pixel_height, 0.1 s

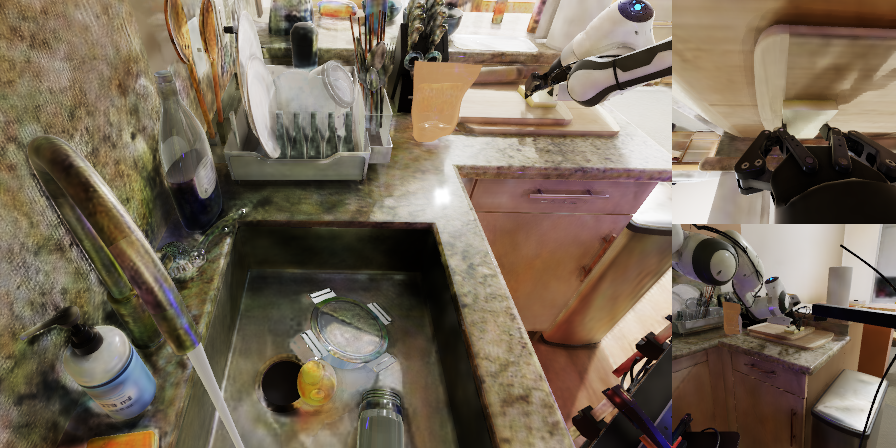R 598 441 1053, -2 79 62, -100 -1 -2, 60. Camera 489, 1 67 74, 100 -2 0

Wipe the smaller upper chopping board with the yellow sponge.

R545101038498500499460
